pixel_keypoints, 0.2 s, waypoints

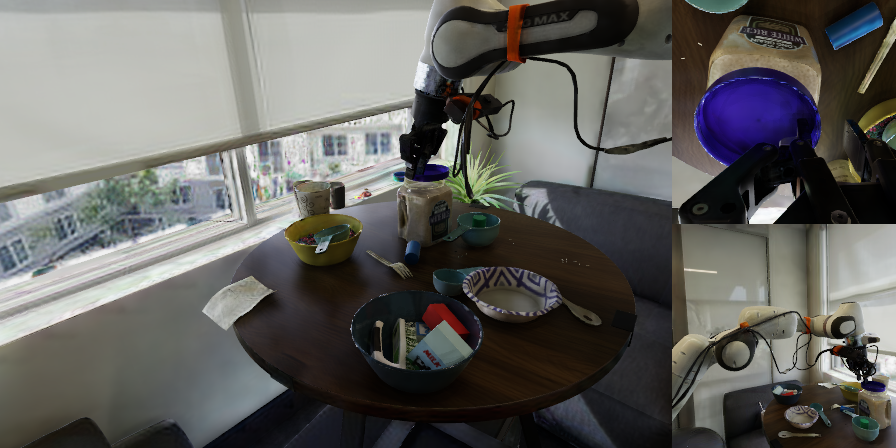R 169 -112 850, -12 83 54, -72 30 -63, 31. Camera 412, -8 -92 -38

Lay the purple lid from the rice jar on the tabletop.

R593344504588421507573430503
